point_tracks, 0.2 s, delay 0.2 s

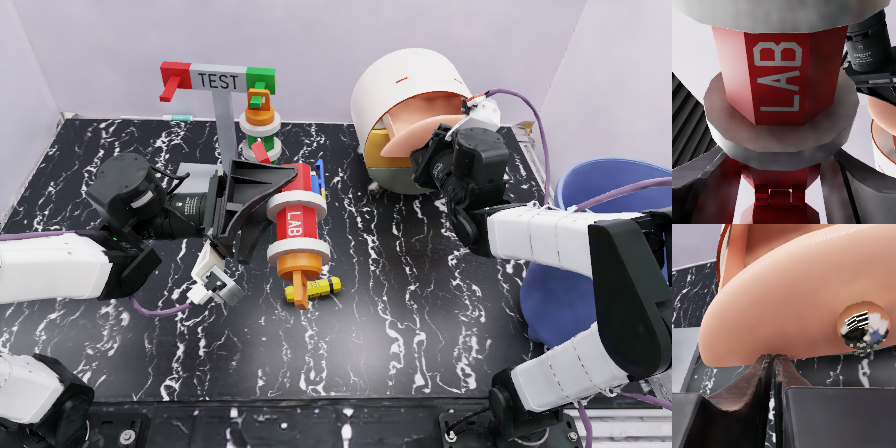R 142 -121 836, -17 -63 75, 92 18 36, 0. L -59 -43 610, 100 -1 -10, 9 41 91, 46. Camera 708, 6 -69 -72
0: (443.0, 194.7, 0.745)
1: (414.2, 151.9, 0.832)
2: (424.2, 154.6, 0.839)
10: (195.4, 190.9, 0.622)
11: (293.1, 201.4, 0.640)
12: (283.6, 176.4, 0.580)

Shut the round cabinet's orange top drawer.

0: (435.1, 163.6, 0.774)
1: (410.8, 119.6, 0.853)
2: (420.6, 122.5, 0.860)
10: (195.4, 190.9, 0.622)
11: (290.0, 193.2, 0.620)
12: (287.1, 185.6, 0.601)
